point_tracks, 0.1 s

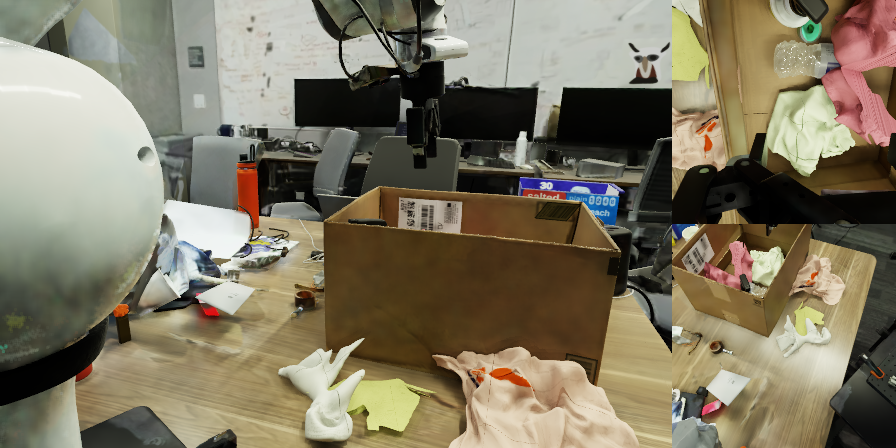R 162 -109 795, 11 94 32, 38 -33 86, 87. Camera 469, 0 -96 -27
0: (422.6, 94.1, 0.757)
1: (419.5, 170.0, 0.749)
2: (431.7, 157.2, 0.841)

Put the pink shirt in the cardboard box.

done
